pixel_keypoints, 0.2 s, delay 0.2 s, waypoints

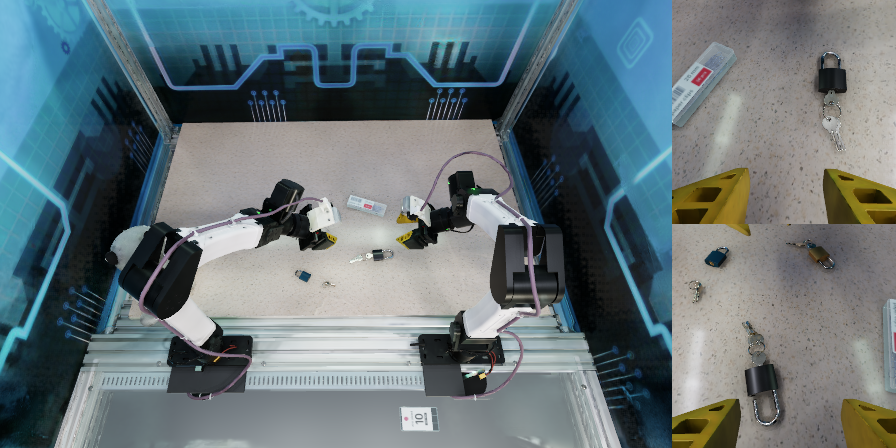R 169 17 961, -79 23 56, 11 -86 50, 49. L -13 21 967, 74 15 66, 19 89 -42, 37. Camera 946, -1 -51 -86

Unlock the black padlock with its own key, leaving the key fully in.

R616484468569511484577476488 L429498502470529497467496504
